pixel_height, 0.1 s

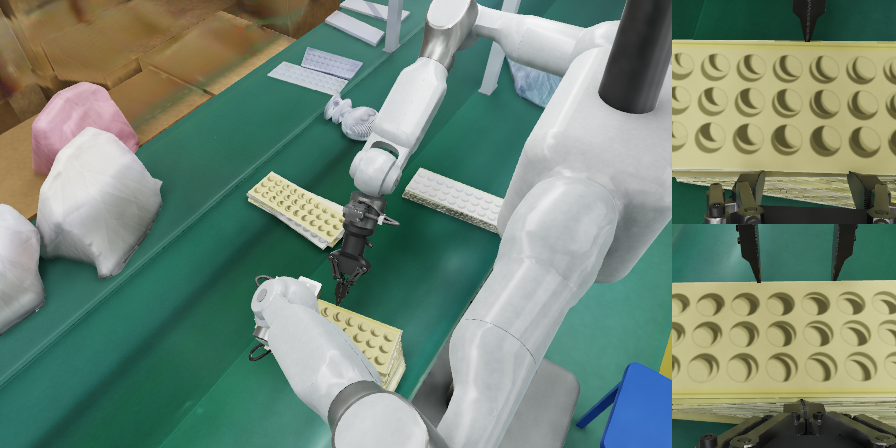R 6 936 561, -23 81 -54, -92 0 40, 0. L -39 928 457, 12 95 29, 92 0 -39, 63. Camera 1031, 0 76 65, 100 0 0

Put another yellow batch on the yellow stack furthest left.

R337309098497499501500 L320345099502502499499
